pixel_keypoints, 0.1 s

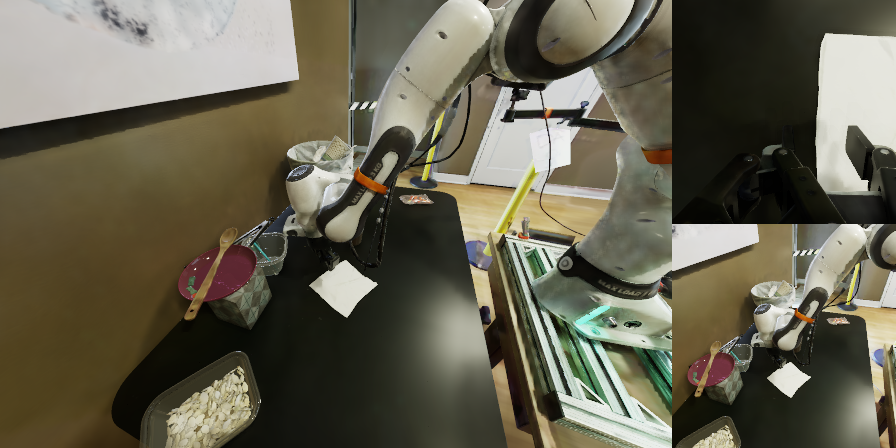R -30 134 713, 15 73 67, 64 44 -63, 43. Camera 570, -3 -80 -60

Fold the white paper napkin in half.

R485526495486553501499571493
